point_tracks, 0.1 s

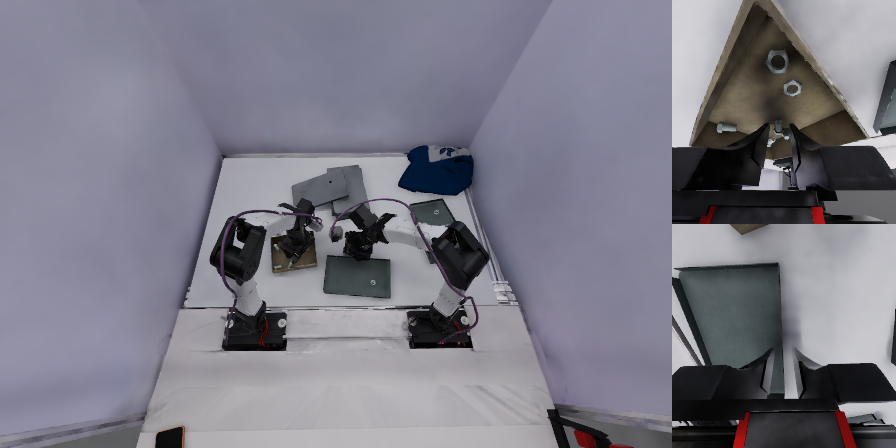R 80 115 1011, -43 44 79, 10 -84 53, 30. L -162 124 1025, -2 52 85, 81 51 -29, 34. Camera 969, 0 -50 -87
0: (374.9, 242.4, 0.917)
1: (356.9, 261.0, 0.998)
2: (357.7, 248.8, 1.024)
10: (289.1, 242.0, 0.923)
11: (298.8, 260.7, 1.017)
12: (287.9, 252.9, 1.033)

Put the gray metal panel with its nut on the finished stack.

0: (374.6, 243.9, 0.925)
1: (357.5, 262.8, 1.006)
2: (358.3, 250.9, 1.033)
10: (289.2, 242.0, 0.923)
11: (298.9, 260.2, 1.019)
12: (288.2, 252.5, 1.034)
